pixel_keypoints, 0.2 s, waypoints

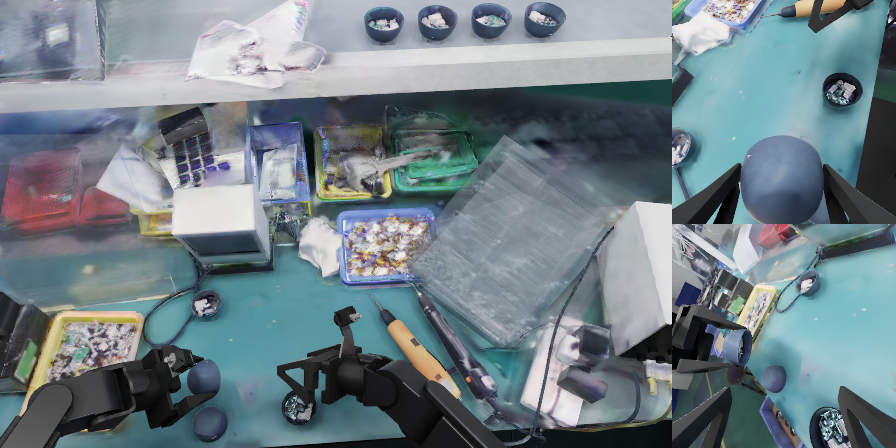R -61 231 802, -86 -2 52, 52 -1 86, 81. L -221 256 804, 64 8 77, 42 80 -43, 60. Camera 940, 0 -54 -84

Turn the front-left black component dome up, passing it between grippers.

R523754472441754491483708486 L296741497361767510353709504
